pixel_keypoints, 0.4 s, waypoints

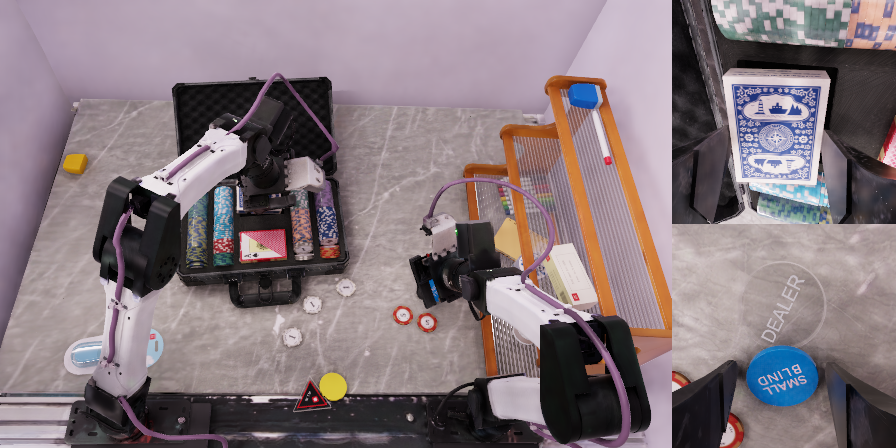R 199 122 1032, -30 -3 95, 89 -36 27, 63. L -152 -60 1052, 16 31 94, 7 94 -33, 65. Camera 953, 5 -52 -86

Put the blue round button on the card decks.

R630607501588602505610586497 L414428499433488499432442497
